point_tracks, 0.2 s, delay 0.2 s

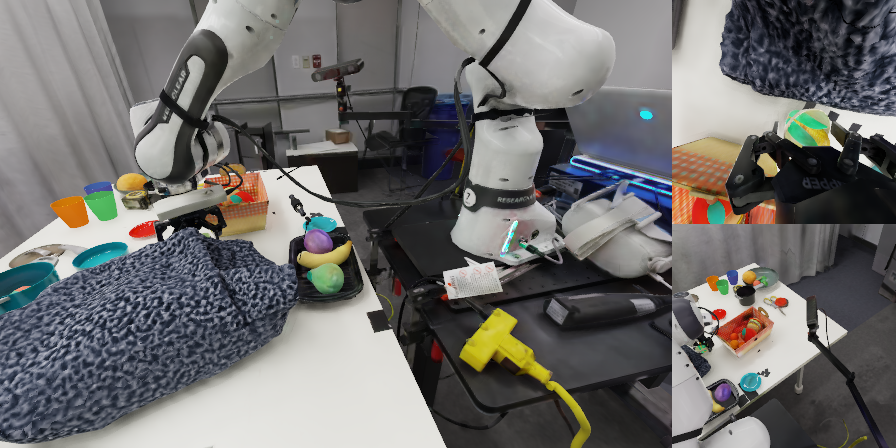R -337 69 728, 5 87 49, -81 33 -49, 89. Camera 418, -3 -88 -48
0: (185.0, 208.3, 0.669)
1: (221.8, 243.8, 0.755)
2: (176.3, 260.3, 0.701)

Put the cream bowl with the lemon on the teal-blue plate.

0: (190.7, 208.1, 0.678)
1: (225.2, 244.3, 0.762)
2: (179.9, 259.3, 0.708)
